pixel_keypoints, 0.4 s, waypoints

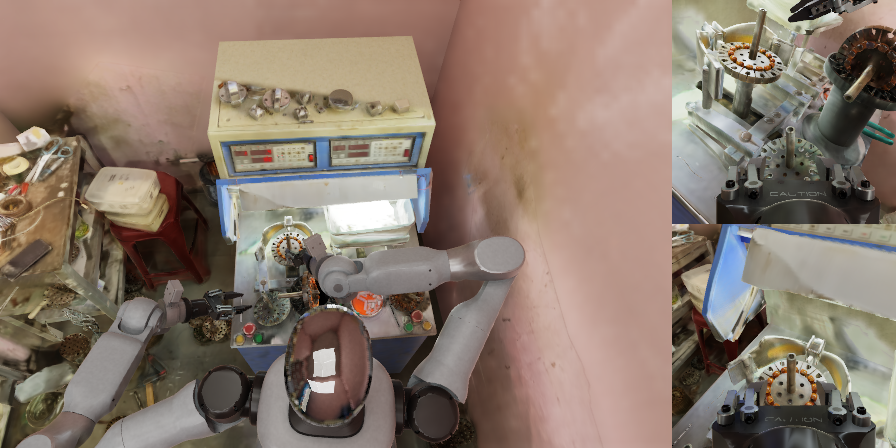R -120 63 1180, -42 -20 88, 84 -45 30, 56. L -272 229 1187, 73 0 68, 59 50 -63, 56. Camera 1263, 2 -52 -86

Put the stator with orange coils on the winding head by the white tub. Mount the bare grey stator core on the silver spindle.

R471547507447539509468524506 L374621508417625508408604504
